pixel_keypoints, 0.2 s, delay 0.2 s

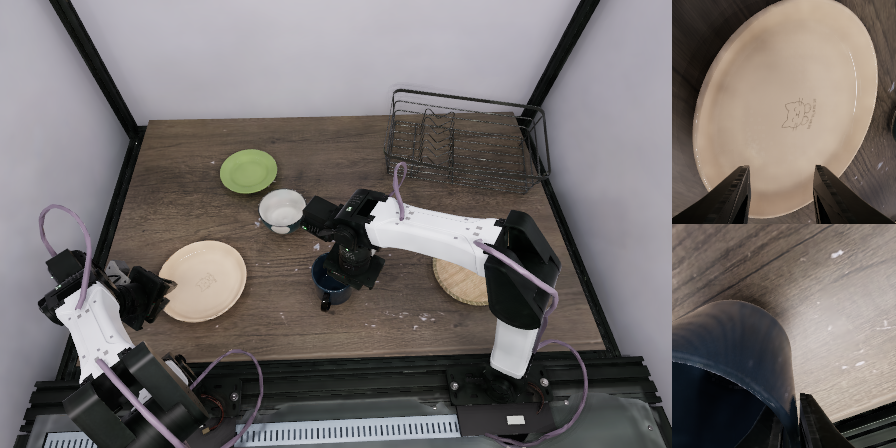R 33 119 834, -1 55 84, 89 38 -24, 7. L -342 139 824, 26 3 97, 45 -89 -9, 31. Camera 860, 1 -54 -84

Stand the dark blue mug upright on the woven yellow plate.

R549521459535563464545570467 L300579538348545529339583534
